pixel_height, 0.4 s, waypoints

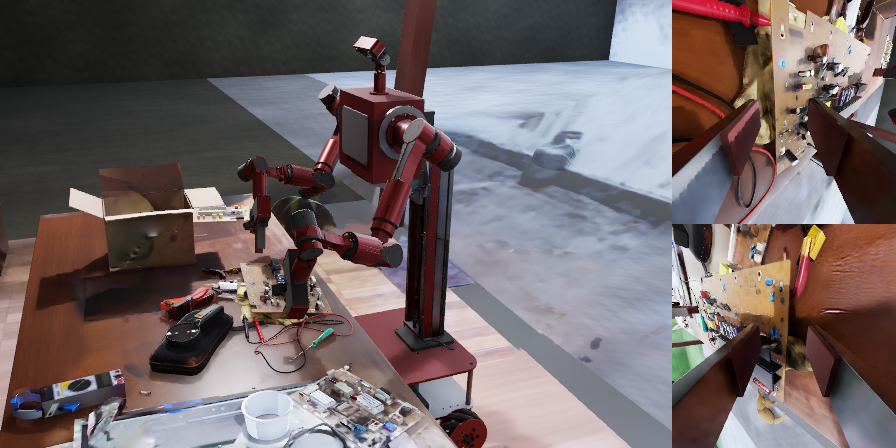R -240 780 1922, 5 77 -63, -27 62 73, 38. L -128 785 1553, -24 76 61, -10 -64 76, 38. Base. Head 0 47. Camera 851, 0 34 94, 100 0 0

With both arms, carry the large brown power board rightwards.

R259261039498502499499 L283308033500499503499 E500499
